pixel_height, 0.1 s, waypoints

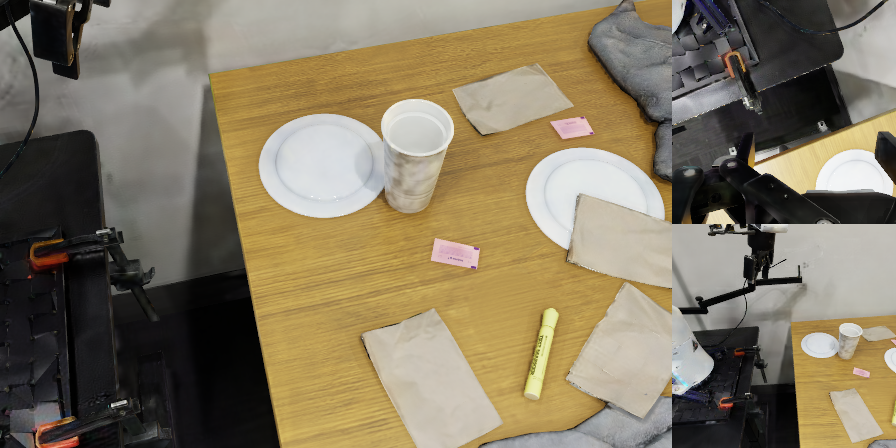R -229 448 489, -26 96 5, 13 -1 99, 88. Camera 814, 0 84 54, 100 0 0

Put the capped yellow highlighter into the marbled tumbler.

R133071344503518502500
